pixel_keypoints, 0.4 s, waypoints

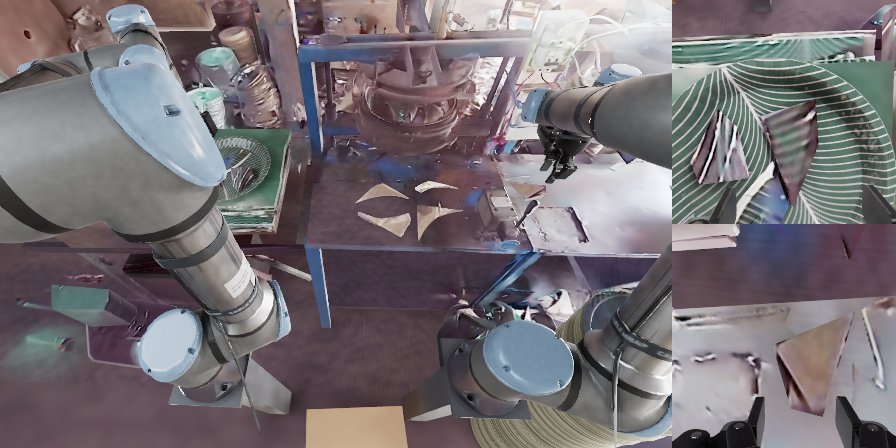R 655 -153 933, 3 59 81, 10 -81 58, 52. L -382 -209 823, 4 59 81, -100 -3 6, 85. Camera 760, -3 -58 -81

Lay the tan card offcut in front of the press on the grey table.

R732380500714441497706413503 L330314438332377446374378445
